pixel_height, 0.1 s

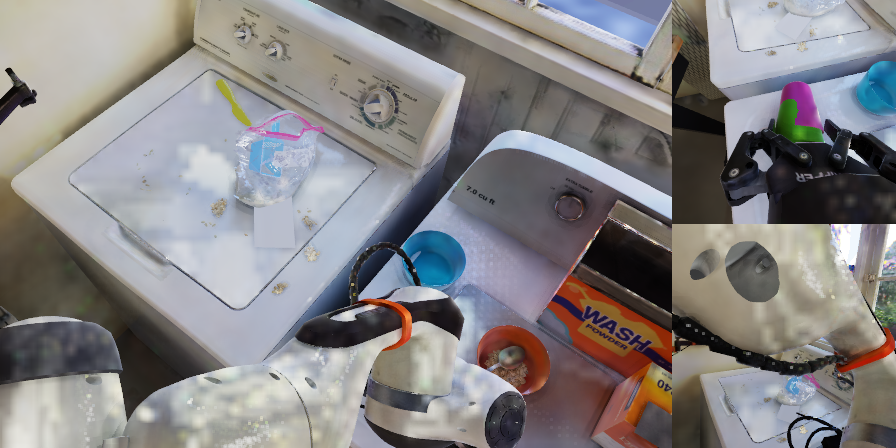R 67 900 328, -36 77 52, 81 -1 58, 88. Camera 934, 0 84 54, 100 0 0

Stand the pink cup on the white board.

R375351032499501501501
